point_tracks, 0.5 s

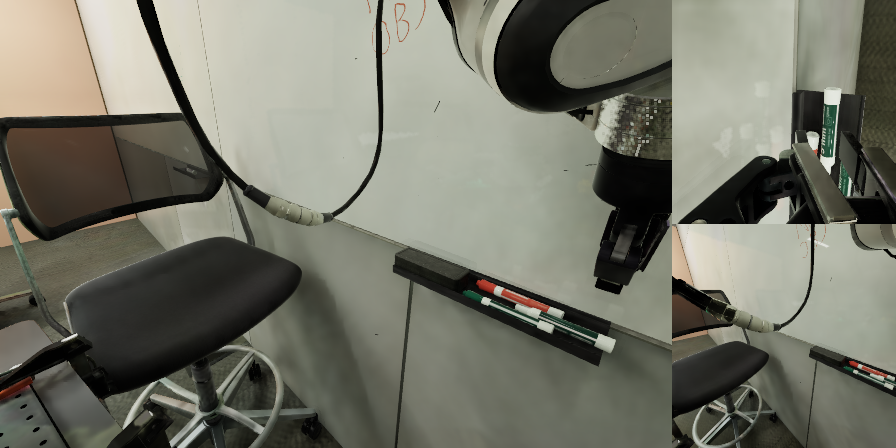R 318 56 337, 30 75 59, -67 61 -43, 30. Camera 306, -1 -93 -38
0: (646.9, 185.7, 0.267)
1: (619.6, 258.3, 0.348)
2: (608.1, 287.9, 0.326)

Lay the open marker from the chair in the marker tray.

0: (632.8, 185.0, 0.260)
1: (604.9, 262.6, 0.341)
2: (592.9, 291.5, 0.318)
